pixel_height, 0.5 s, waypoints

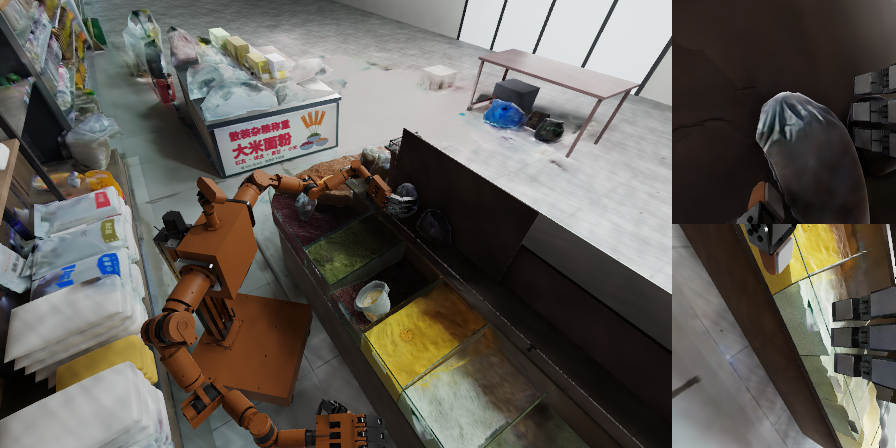R 71 1273 315, 14 96 26, -66 -11 74, 81, tips -132 -43 139, -182 -132 129, -161 -164 127, -137 -191 114. L 349 1122 1393, 76 19 63, 61 -56 -56, 111, tips -131 41 142, -204 168 113, -179 198 111, -150 222 101. Base. Head 51 38. Camera 1517, 0 69 72, 100 0 0

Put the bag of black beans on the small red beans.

R356424243500501500499t500500500i500500500m501501500r500500500 L402194394500500500499t500499500i498501497m500500500r500500500 B500500500 E499500
